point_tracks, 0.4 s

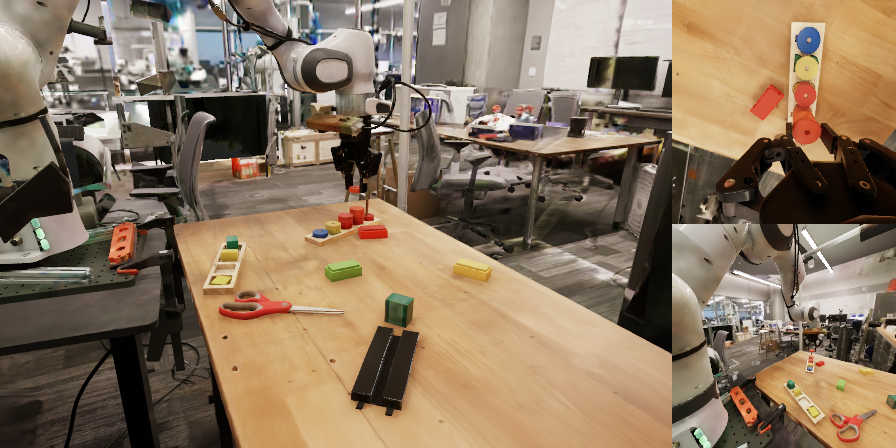R 48 -88 1086, 3 94 34, -73 -22 65, 36. Camera 389, 0 -94 -34
0: (355.5, 136.1, 1.045)
1: (365.2, 188.8, 1.067)
2: (347.2, 185.0, 1.104)

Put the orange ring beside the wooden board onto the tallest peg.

0: (365.9, 139.0, 1.076)
1: (371.6, 190.0, 1.102)
2: (357.9, 186.7, 1.131)
